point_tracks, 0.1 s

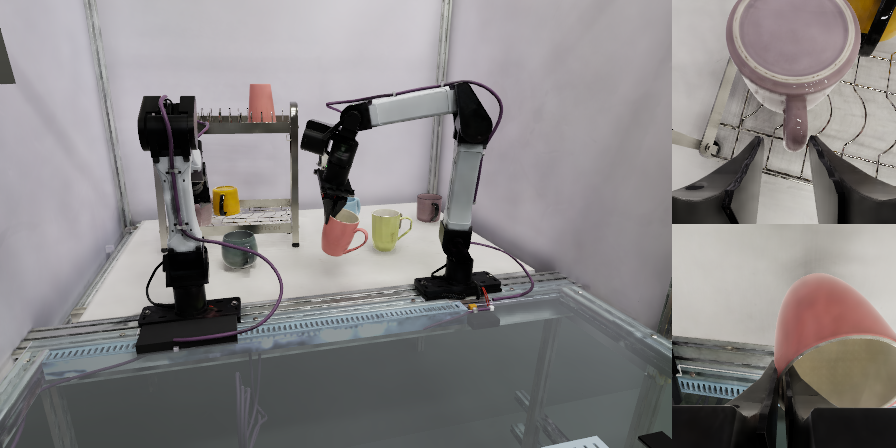R -20 -15 1017, -25 75 61, 95 9 29, 4. L -414 -60 1218, -32 13 94, 94 -11 33, 32. Camera 469, 0 -95 -31
0: (340.5, 177.3, 0.944)
1: (323.0, 217.4, 1.013)
2: (332.5, 218.3, 1.020)
10: (193.7, 195.1, 1.105)
11: (203.1, 202.4, 1.227)
12: (184.5, 204.2, 1.210)

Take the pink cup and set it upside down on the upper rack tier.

0: (343.3, 175.6, 0.940)
1: (320.0, 208.3, 1.020)
2: (327.6, 209.5, 1.028)
10: (193.8, 205.1, 1.062)
11: (203.9, 215.5, 1.182)
12: (184.2, 217.6, 1.164)
